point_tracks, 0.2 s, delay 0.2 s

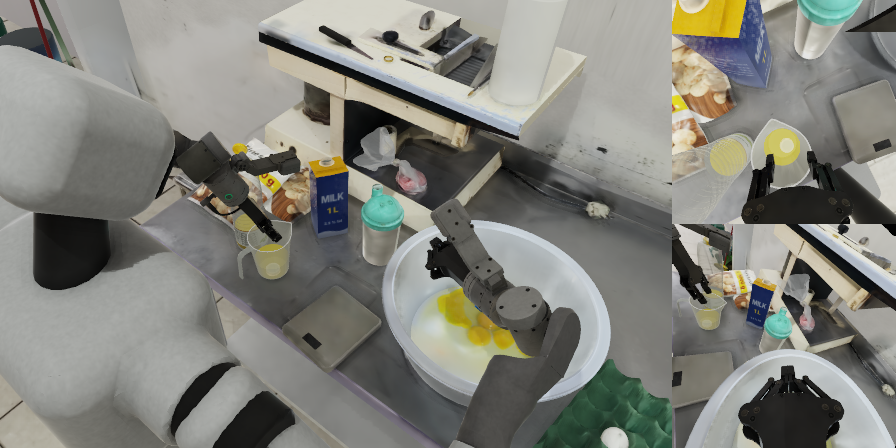R 170 33 892, -29 -37 88, 83 -55 5, 0. L -137 10 1100, 37 49 79, 50 61 -61, 46. Camera 932, 0 -70 -71
0: (472.2, 275.3, 0.786)
1: (430.7, 246.8, 0.892)
2: (440.3, 240.3, 0.893)
10: (242.1, 199.0, 1.005)
11: (277.9, 238.7, 1.080)
12: (264.5, 219.3, 1.120)

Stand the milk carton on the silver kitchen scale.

0: (472.1, 275.4, 0.786)
1: (430.7, 246.8, 0.892)
2: (440.3, 240.3, 0.893)
10: (253.9, 175.3, 1.000)
11: (294.1, 217.2, 1.063)
12: (285.2, 197.2, 1.108)
